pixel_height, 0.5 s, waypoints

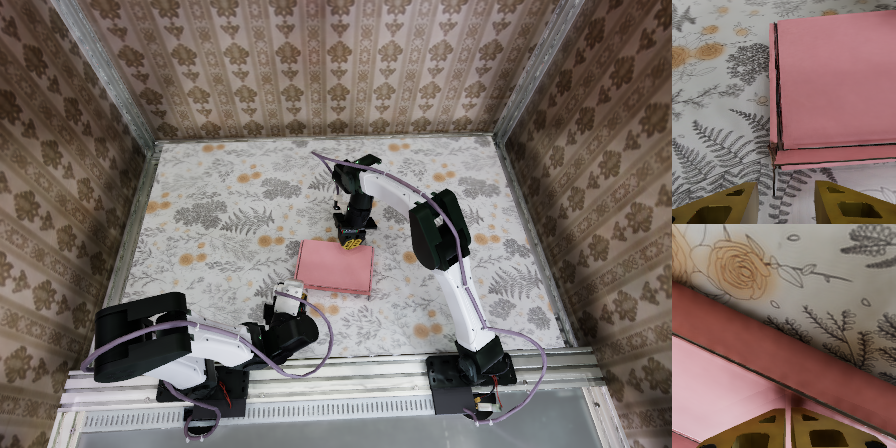R 43 892 474, -19 92 -34, 93 28 24, 0. L -95 889 334, 12 47 88, 99 4 -16, 20. Camera 935, 1 86 52, 100 -1 0

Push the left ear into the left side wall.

R349254024494500495500 L290302044498495498500
